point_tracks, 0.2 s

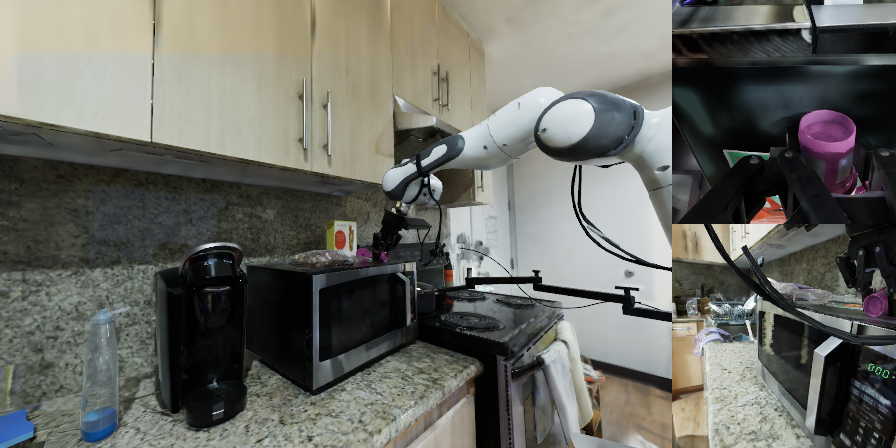R 157 117 940, -27 93 26, -74 -3 -68, 39. Camera 375, -2 -100 5
0: (391.5, 225.8, 0.909)
1: (385.6, 256.9, 0.960)
2: (375.1, 257.9, 0.920)

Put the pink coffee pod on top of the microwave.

0: (391.5, 225.8, 0.909)
1: (389.0, 256.5, 0.973)
2: (371.3, 258.2, 0.906)
